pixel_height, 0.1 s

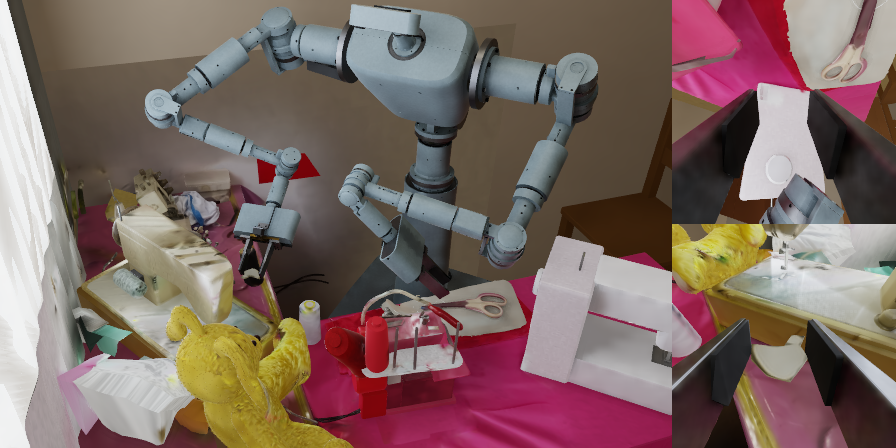R -209 1017 1284, -23 44 -87, -97 0 26, 45. L 243 968 1165, 69 71 -13, 19 0 98, 39. Camera 1132, 0 56 83, 100 0 0

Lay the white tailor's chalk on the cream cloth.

R272276105500495499472 L442286161500499500499
